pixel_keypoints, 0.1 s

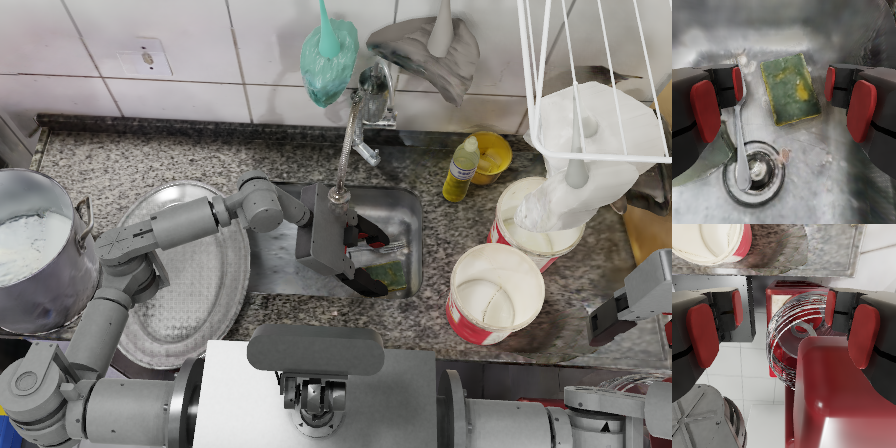R 489 180 1008, 2 45 89, 100 3 -4, 106. L 104 101 1495, 58 39 71, -11 90 -41, 106. Camera 1334, 0 -43 -90

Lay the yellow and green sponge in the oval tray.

R831629500759662500837666500 L516537501541601501546529501
